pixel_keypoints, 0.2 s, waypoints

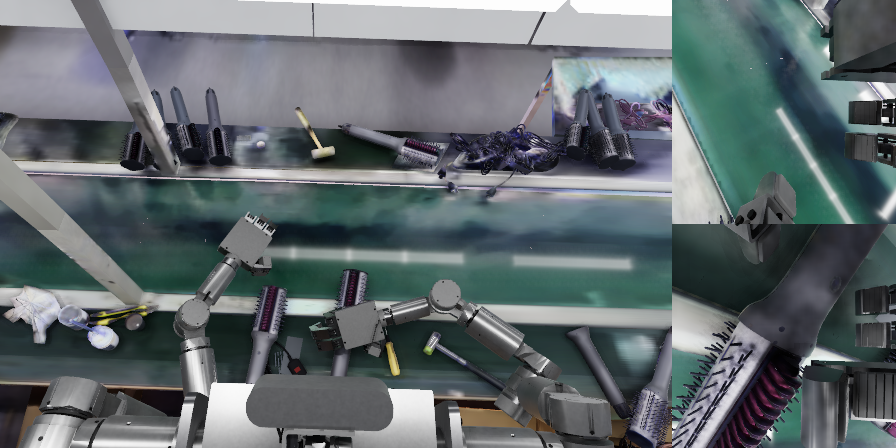R 24 296 1187, -9 28 96, 97 25 1, 82, tips -59 -46 147, -82 -139 145, -59 -160 144, -6 -90 63. L -223 75 1206, -18 49 85, 1 -87 50, 62, tips -58 76 133, -68 144 127, -47 172 130, -11 105 33. Camera 1227, 2 -48 -87

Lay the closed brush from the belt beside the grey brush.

R514657489490652490529667490t500500500i500501500m500501500r500500500 L421509500421519502418562498t500501499i500500500m500499500r500500500
